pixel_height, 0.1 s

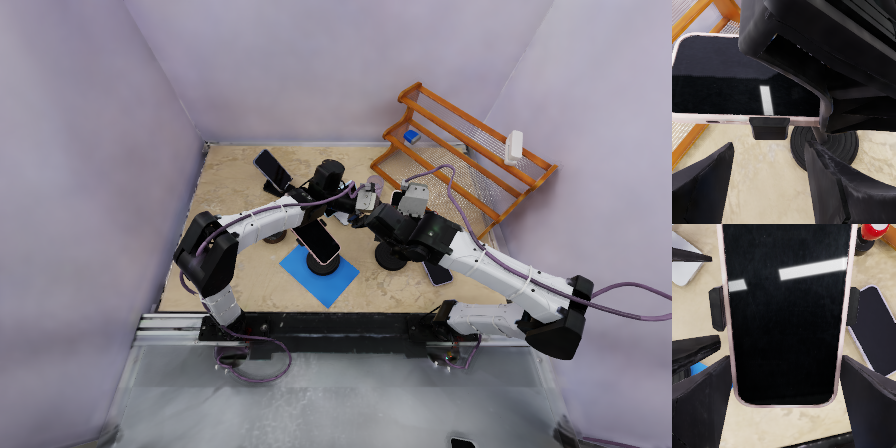R 176 639 333, 19 64 74, 97 -3 -23, 75. L 129 642 382, 96 26 -13, -21 28 -94, 51. Camera 855, 0 88 48, 100 -1 0

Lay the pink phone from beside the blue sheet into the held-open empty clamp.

R396231214499499506459 L377213223502500499501
